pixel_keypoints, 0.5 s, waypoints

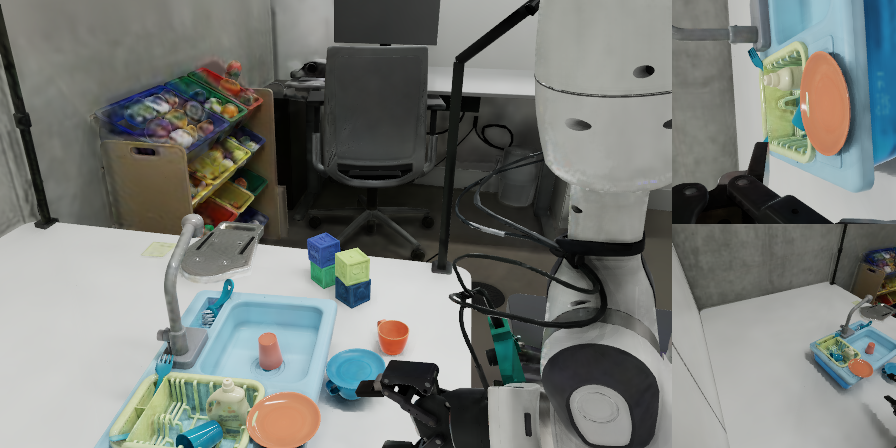R 42 235 645, -83 15 53, 34 90 28, 88. Camera 652, 0 -90 -44

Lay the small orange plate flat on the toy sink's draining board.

R629794499518733498549840502
